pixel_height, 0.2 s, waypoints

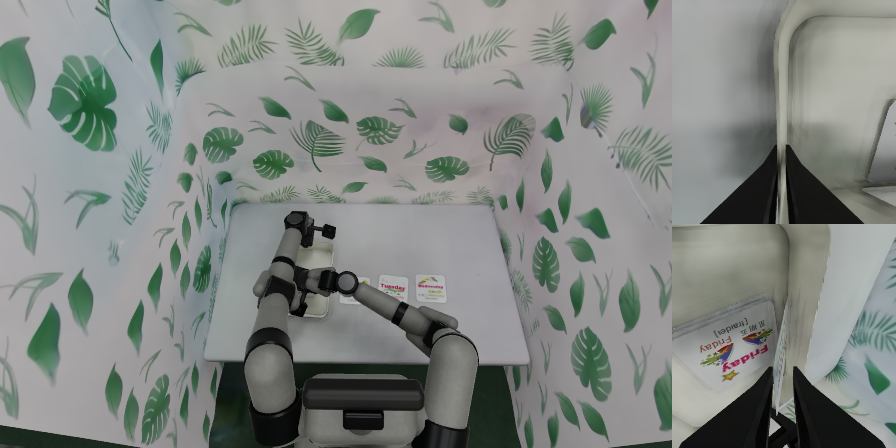R -161 1161 536, -51 79 34, -83 -55 5, 17. L -135 1212 698, 0 100 -5, -8 -5 -100, 5. Camera 1242, -2 84 54, 100 2 0

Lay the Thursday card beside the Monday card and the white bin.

R292282079499500510487 L305245029500500500495
